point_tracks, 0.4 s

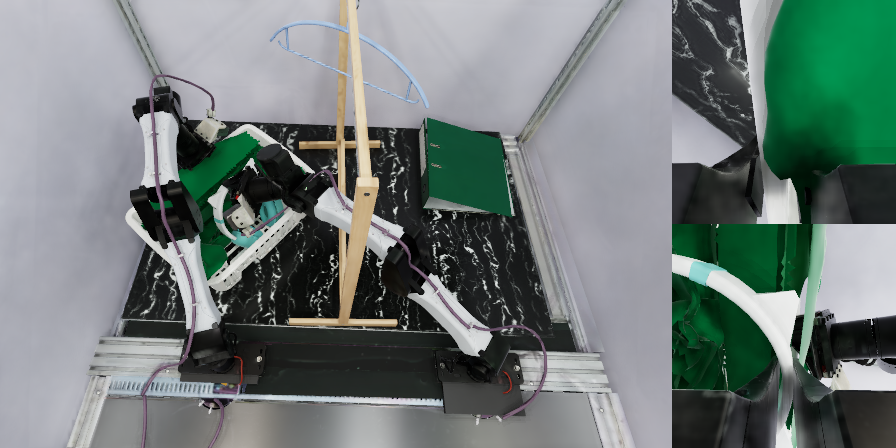R -266 -91 869, -95 13 30, -31 -65 -70, 10. L -388 -141 988, 12 31 94, 78 56 -28, 21. Camera 918, 2 -50 -87
0: (270.8, 178.7, 0.833)
1: (230.1, 191.2, 0.880)
2: (223.8, 182.5, 0.859)
10: (172.4, 151.6, 0.874)
11: (201.2, 177.2, 0.982)
12: (191.4, 169.5, 0.993)

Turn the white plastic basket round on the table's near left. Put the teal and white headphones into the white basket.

0: (271.2, 177.6, 0.830)
1: (229.1, 188.3, 0.872)
2: (224.9, 182.3, 0.858)
10: (172.3, 152.1, 0.875)
11: (199.1, 175.8, 0.985)
12: (194.4, 172.1, 0.991)
